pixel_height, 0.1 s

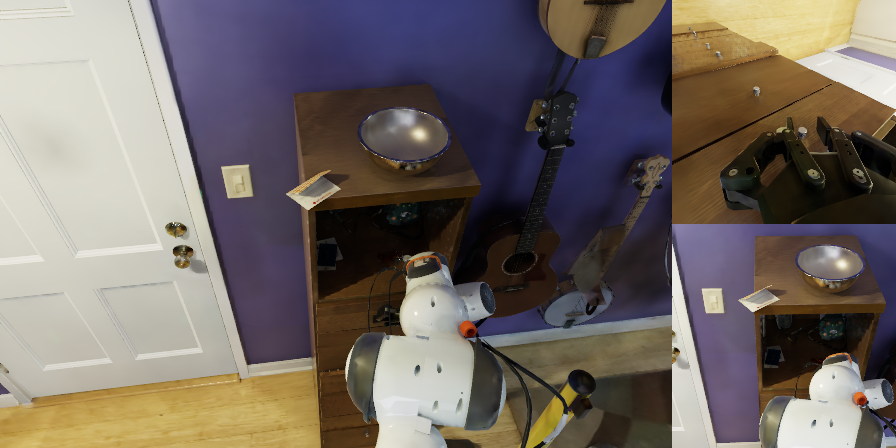R 126 1125 739, -60 73 31, -79 -60 -11, 36. Camera 1278, 0 71 70, 100 0 0

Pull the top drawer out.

R382321150501501497501
